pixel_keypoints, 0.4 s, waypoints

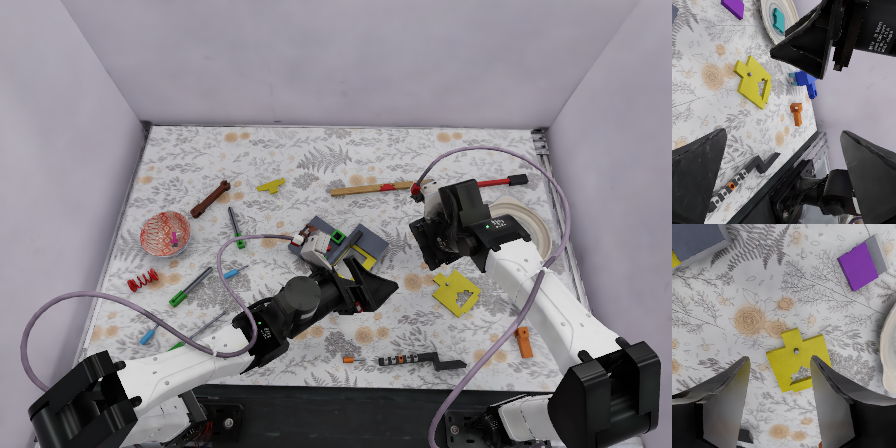R 211 57 841, -16 2 99, 88 -44 16, 48. L 74 115 757, 75 -42 51, 48 -18 -86, 93. Camera 909, 0 -46 -89

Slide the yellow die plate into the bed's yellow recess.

R623537555593569542613543545 L493643500559587495526594497
